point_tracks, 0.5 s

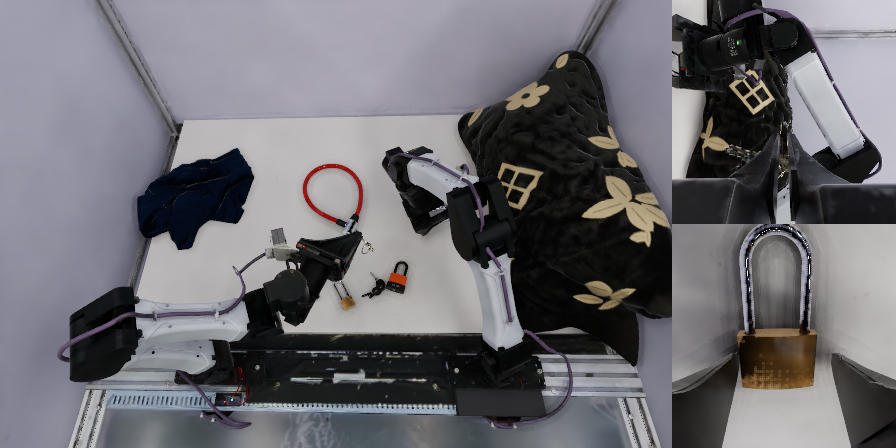R 230 -14 1089, 50 36 79, 24 81 -53, 77. L 34 27 802, 44 -78 44, -3 -51 -86, 7. Camera 965, -4 -50 -87
0: (404.7, 200.9, 0.995)
1: (414.7, 204.8, 1.115)
2: (427.3, 233.7, 1.064)
10: (326.0, 288.7, 0.749)
11: (353.3, 234.3, 0.790)
12: (353.2, 240.7, 0.813)

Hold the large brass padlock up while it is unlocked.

0: (405.9, 198.6, 0.995)
1: (415.5, 201.7, 1.115)
2: (428.2, 231.2, 1.065)
10: (326.0, 288.7, 0.749)
11: (353.3, 235.1, 0.793)
12: (353.2, 239.9, 0.810)
